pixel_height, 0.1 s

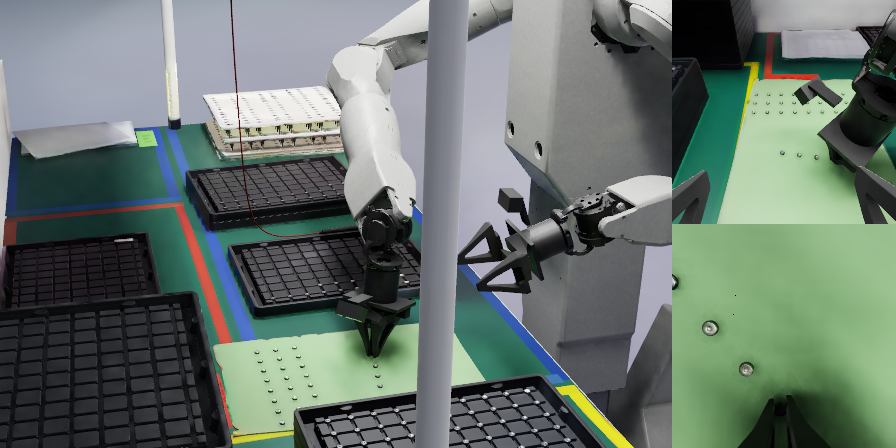R 62 873 1541, -10 98 -16, -84 0 54, 8. L 212 701 1482, -92 32 -22, -23 0 97, 89. Camera 891, 0 39 92, 100 0 0

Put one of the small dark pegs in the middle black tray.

R371336040499500500494 L474271191500500500499
